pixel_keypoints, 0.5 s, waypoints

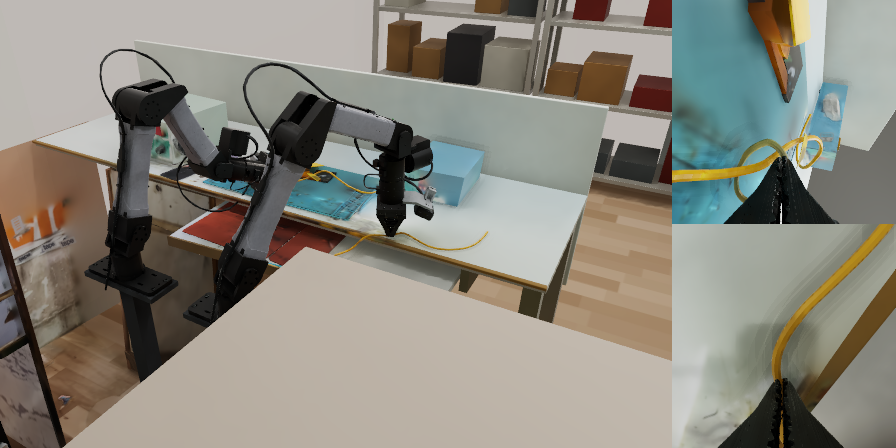R 128 19 1329, 3 86 52, -9 52 -85, 4. L -126 -126 1522, 80 8 59, 30 -91 -28, 2. Camera 724, 0 -87 -49

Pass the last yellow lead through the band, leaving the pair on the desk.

R551443485548511480548517484 L414421500455426501453434499
